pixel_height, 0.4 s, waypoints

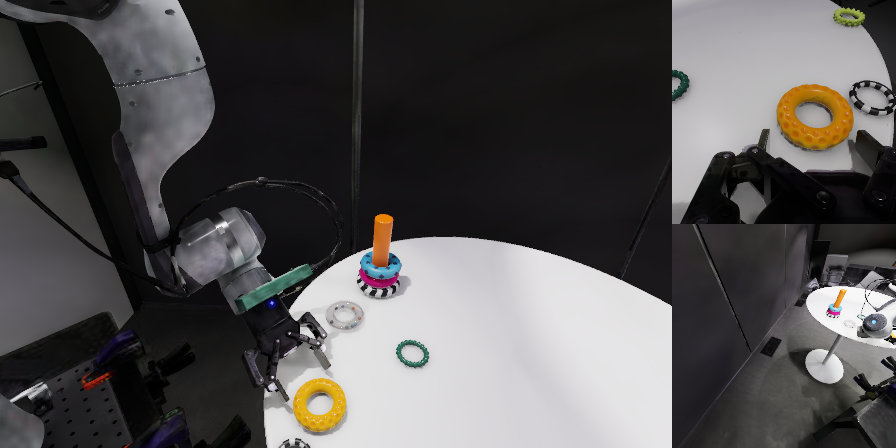R -52 510 364, 58 56 -60, -72 0 -70, 88. Camera 528, -1 48 88, 100 1 0

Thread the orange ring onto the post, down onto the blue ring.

R314393014501500500499
